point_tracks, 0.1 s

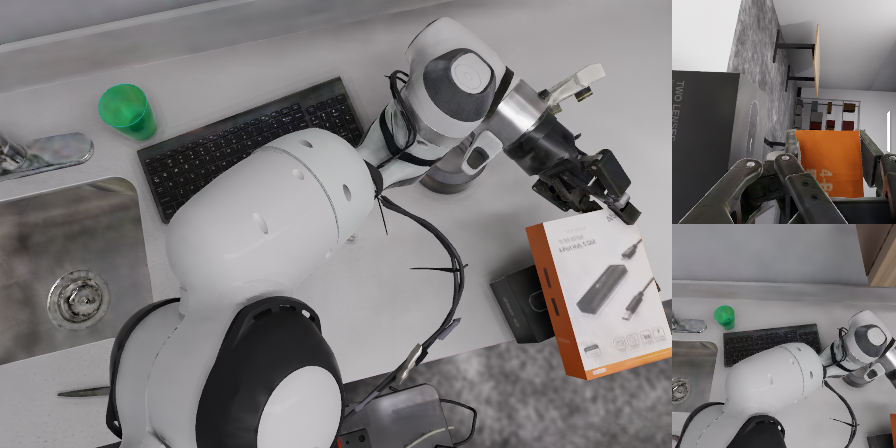R 366 -10 626, 73 68 3, 16 -13 -98, 41. Camera 758, 0 -26 -97
0: (548.9, 154.1, 0.623)
1: (598.6, 219.7, 0.656)
2: (632.6, 212.9, 0.596)

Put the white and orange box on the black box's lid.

0: (550.7, 156.1, 0.629)
1: (612.9, 214.9, 0.644)
2: (624.8, 212.4, 0.624)
